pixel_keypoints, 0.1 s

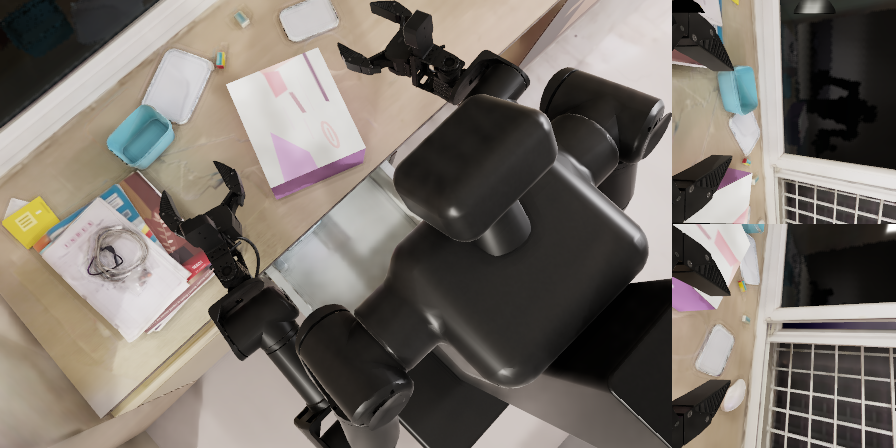R 28 -418 1025, -76 -52 38, 60 -79 13, 108. L -294 -101 977, -49 -76 42, 85 -52 7, 108. Camera 1296, 0 -19 -98

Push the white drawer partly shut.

L379516503388426508333465507
